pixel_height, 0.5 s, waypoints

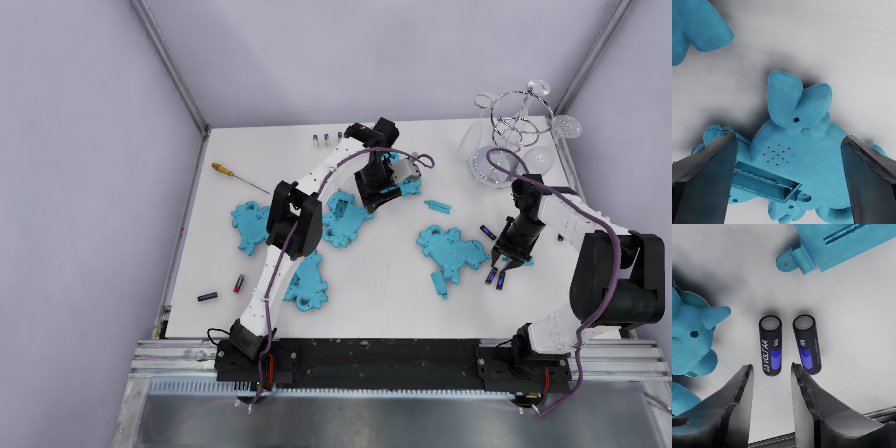R 354 887 369, 0 100 0, 82 0 -58, 22. L 36 866 557, 23 97 4, 21 -1 -98, 61. Camera 934, -6 87 49, 100 6 0

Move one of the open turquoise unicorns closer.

R500263046500500500501 L369212020500502501501
